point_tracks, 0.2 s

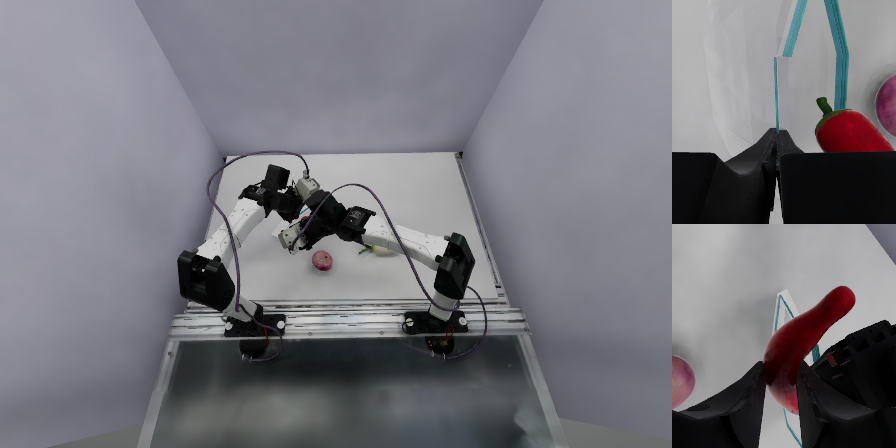R -121 27 825, -80 25 55, -39 -91 -16, 22. L -137 -32 921, 40 6 91, 65 68 -33, 1. Camera 951, -2 -50 -87
0: (327.4, 222.9, 0.759)
1: (300.4, 238.6, 0.828)
2: (294.8, 226.5, 0.822)
10: (276.0, 211.3, 0.811)
11: (298.7, 217.0, 0.917)
12: (295.0, 212.9, 0.924)

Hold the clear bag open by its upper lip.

0: (323.7, 223.2, 0.762)
1: (296.2, 237.0, 0.829)
2: (292.4, 228.8, 0.825)
10: (276.1, 211.6, 0.812)
11: (298.4, 217.4, 0.919)
12: (294.9, 213.6, 0.926)
